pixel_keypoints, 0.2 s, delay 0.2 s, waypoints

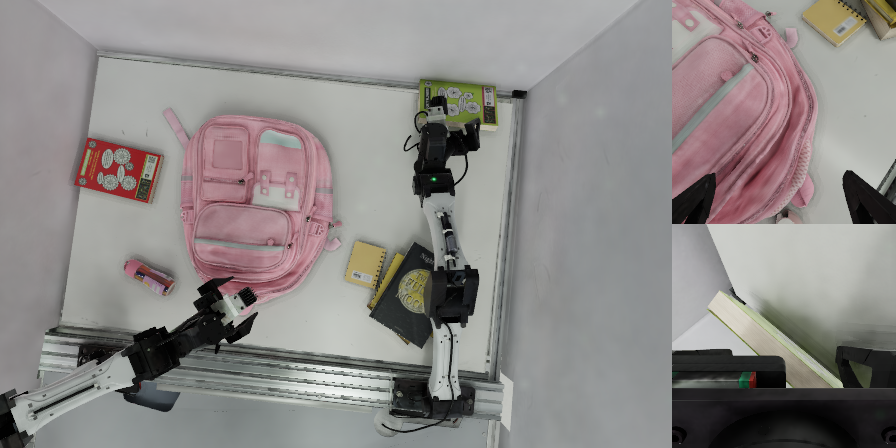R 310 -247 1138, 56 -64 53, -73 -7 68, 95. L -218 168 1030, 49 -36 79, 54 84 4, 96. Camera 1174, -1 -4 -100

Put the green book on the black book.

R601393499644347494601357502 L367652500
